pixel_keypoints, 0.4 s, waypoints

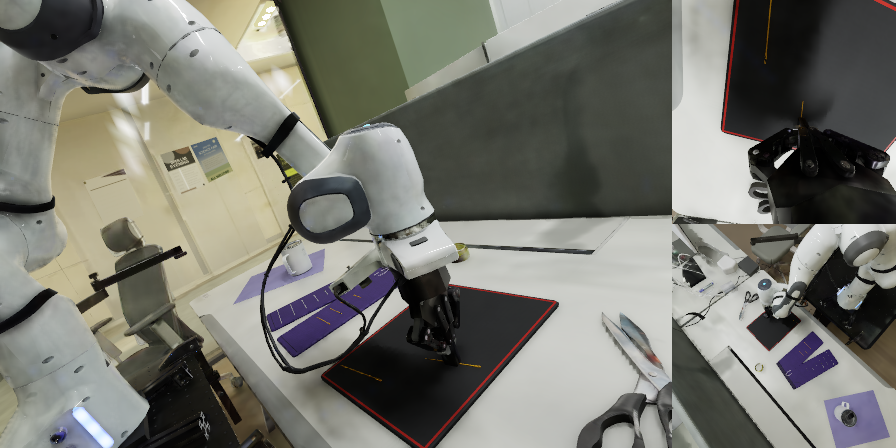R 166 192 503, 37 91 20, 60 -40 69, 0. Camera 353, -37 -91 -20

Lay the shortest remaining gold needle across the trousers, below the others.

R573551510597665511602655505
